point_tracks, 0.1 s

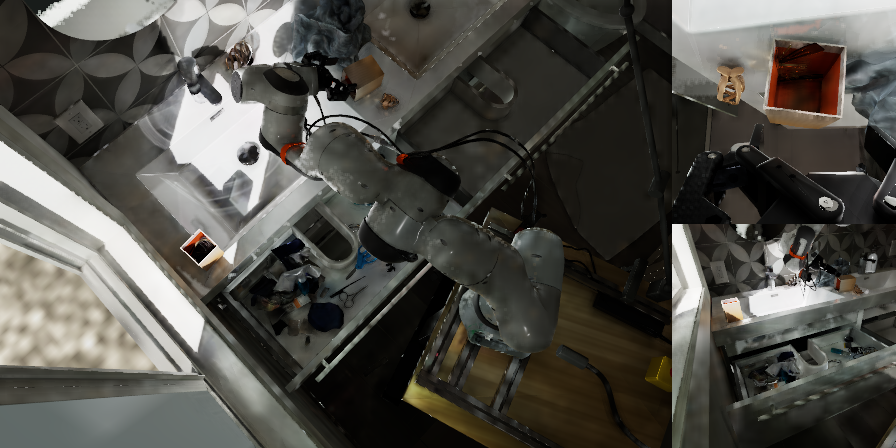R 27 -395 1322, 72 -28 63, -53 -81 25, 84. Camera 1240, 0 -30 -95
0: (311.7, 78.0, 1.246)
1: (356.8, 88.6, 1.310)
2: (335.7, 59.3, 1.335)

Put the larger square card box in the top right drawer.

0: (305.9, 83.4, 1.254)
1: (351.6, 92.3, 1.314)
2: (330.3, 63.1, 1.340)
